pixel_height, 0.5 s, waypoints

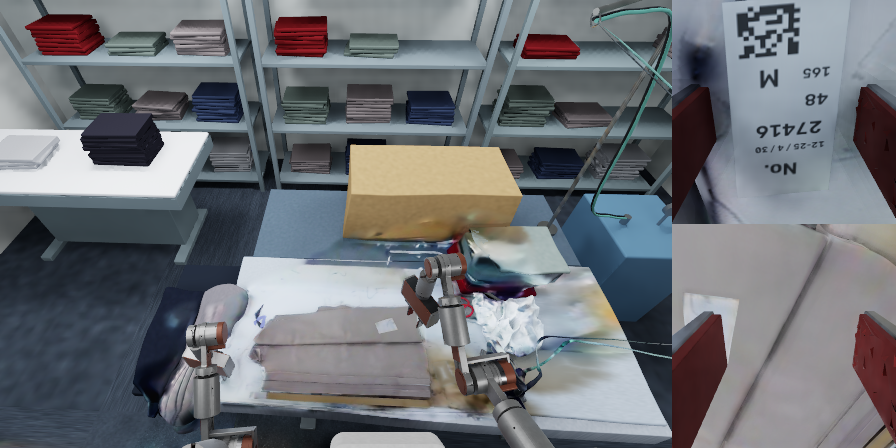R 267 1131 616, -1 100 0, 45 0 -89, 47. L -433 1279 479, 0 100 -1, 97 0 -25, 50. Camera 1291, -1 72 69, 100 1 0

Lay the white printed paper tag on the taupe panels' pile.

R415318161500500500499 L218375012500500500476
